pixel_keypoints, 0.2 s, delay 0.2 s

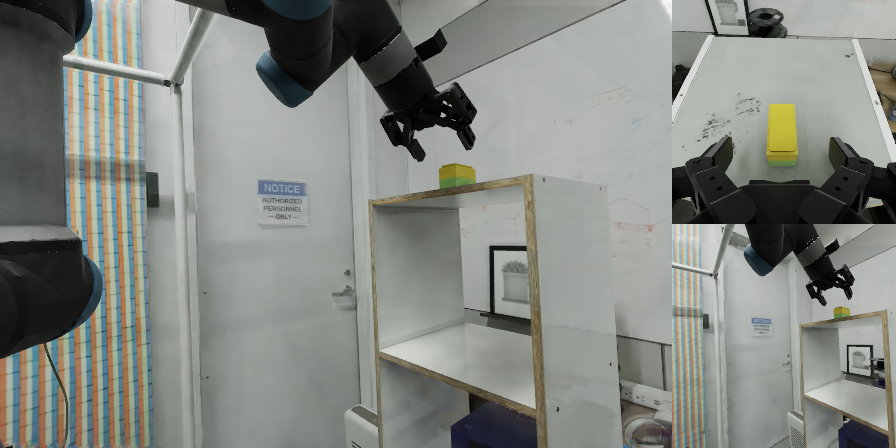R 179 -123 551, 61 66 44, 62 -5 -78, 85. Camera 235, -4 -100 3

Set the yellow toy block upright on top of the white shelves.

R552249453565361464623331450
